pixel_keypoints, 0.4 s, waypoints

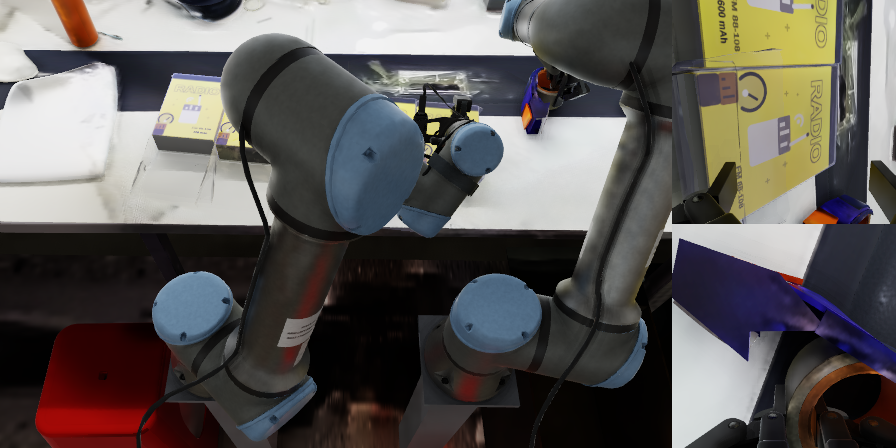R 503 -287 1309, -1 53 85, -35 -80 50, 17. L 232 -178 1140, 7 -23 97, 8 -97 -23, 87. Camera 997, 0 -53 -85

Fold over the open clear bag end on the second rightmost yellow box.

R738252499720317502716307496 L614389502610337501603422502
